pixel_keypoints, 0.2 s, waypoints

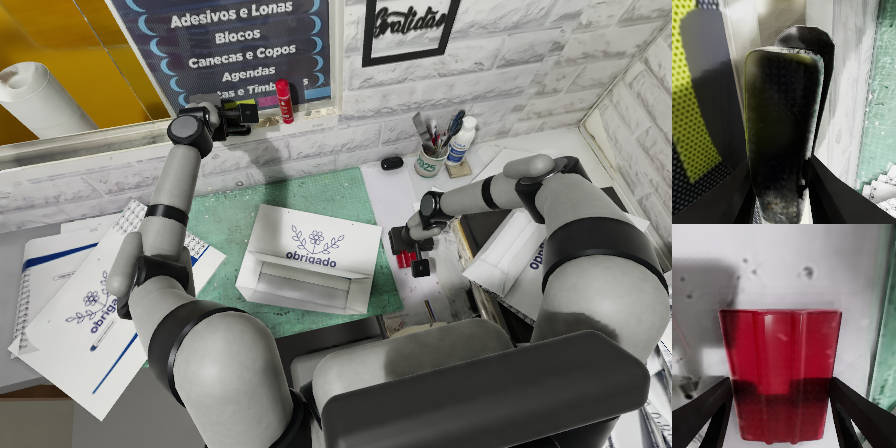R 198 71 1008, 0 43 90, -99 12 -6, 62. L -288 -239 869, -8 -9 99, 12 99 10, 31. Camera 953, 0 -43 -90

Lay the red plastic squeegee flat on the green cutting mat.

R579496464583526466557523471 L366351468382381472379353474
